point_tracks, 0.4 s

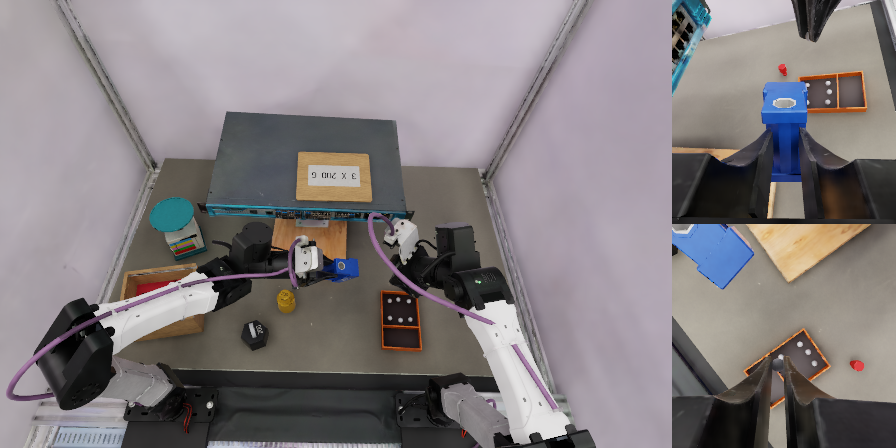R 129 117 818, -61 -2 80, 61 -65 45, 11. L -9 99 823, 96 4 27, 6 94 -34, 22. Camera 964, 3 -57 -82
0: (440.4, 285.5, 0.723)
1: (391.2, 282.4, 0.811)
2: (398.7, 272.4, 0.825)
10: (277.3, 268.7, 0.790)
11: (332.6, 278.3, 0.815)
12: (331.6, 259.6, 0.830)

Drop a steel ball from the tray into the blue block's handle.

0: (418.2, 268.2, 0.694)
1: (360.2, 266.5, 0.756)
2: (364.5, 257.3, 0.769)
10: (277.3, 268.7, 0.790)
11: (332.3, 273.4, 0.819)
12: (331.8, 264.5, 0.826)
